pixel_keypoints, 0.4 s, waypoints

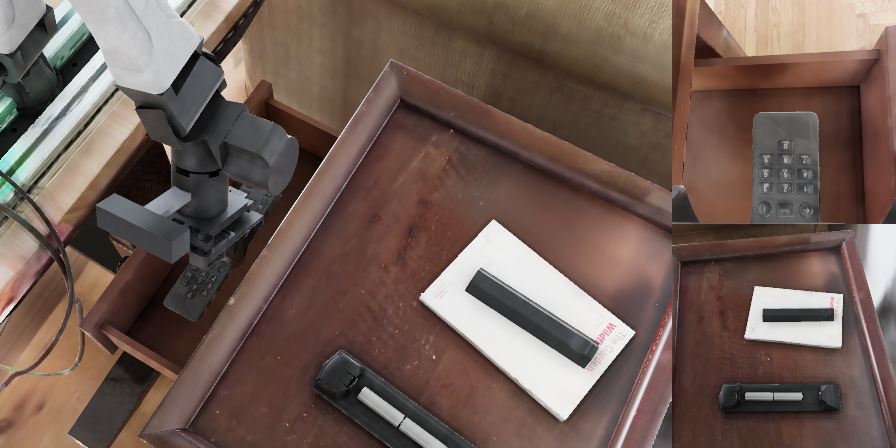R -127 29 876, -11 80 59, -86 -38 34, 42. Camera 1025, 0 -40 -92

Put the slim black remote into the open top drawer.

R398425518410569518374542513
